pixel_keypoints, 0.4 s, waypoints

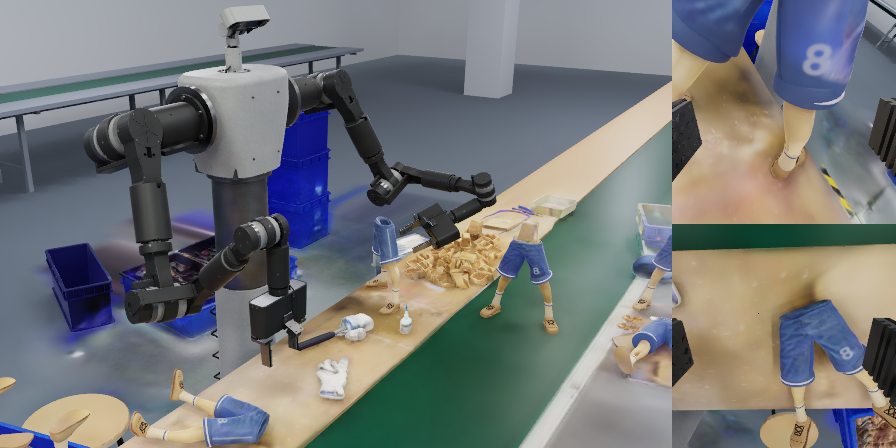R -119 273 1533, 0 94 34, -58 28 -76, 80. L 233 51 2261, -89 46 -9, -39 -63 67, 80. Camera 1000, 0 -94 -34

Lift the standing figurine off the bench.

R443614500459676500429705500 L605495507564502505578530503
